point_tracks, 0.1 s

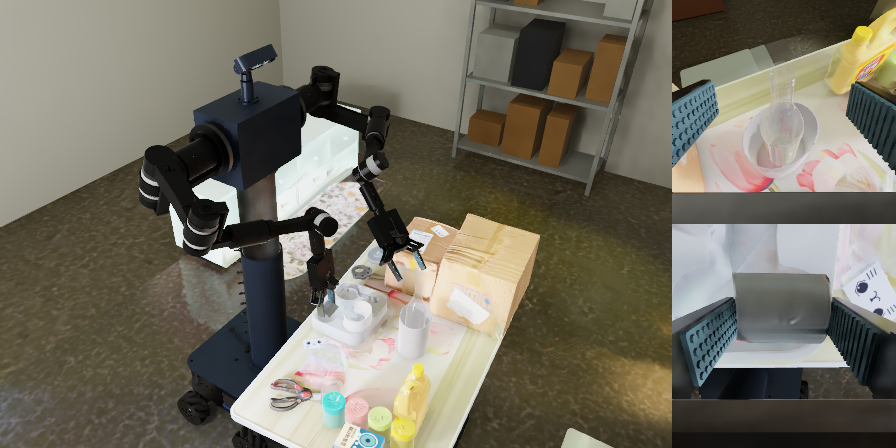R -30 274 1942, 11 86 50, -49 49 -72, 59. L 229 152 1771, 44 88 -18, -83 32 -46, 83. Camera 1400, 0 -83 -56
0: (322.4, 277.9, 1.881)
1: (332.7, 300.6, 1.970)
2: (320.6, 314.7, 1.913)
10: (393.9, 239.6, 1.793)
11: (399.0, 281.2, 1.747)
12: (425.4, 268.8, 1.795)

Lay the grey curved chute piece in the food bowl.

0: (323.8, 277.3, 1.895)
1: (333.6, 300.2, 1.982)
2: (322.4, 313.4, 1.928)
10: (393.9, 239.6, 1.793)
11: (398.8, 281.3, 1.747)
12: (425.6, 268.7, 1.795)
